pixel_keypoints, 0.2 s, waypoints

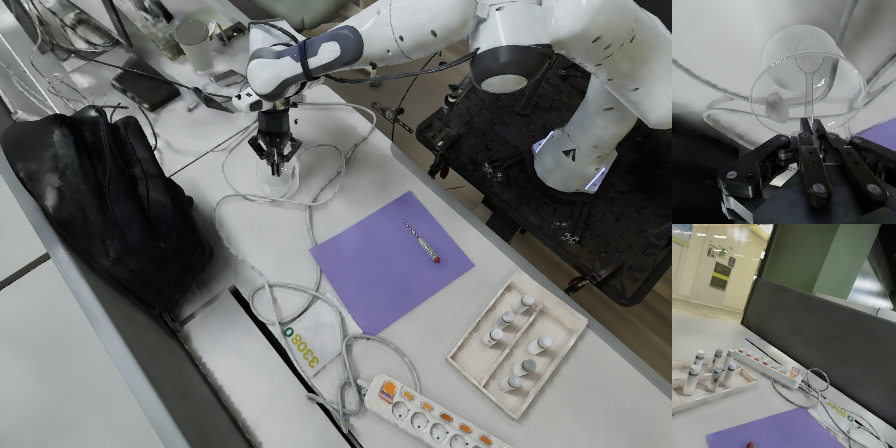R -148 -133 1072, -3 83 56, 99 11 -11, 10. Camera 983, -1 -46 -89

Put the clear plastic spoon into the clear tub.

R438353502434421502443421504
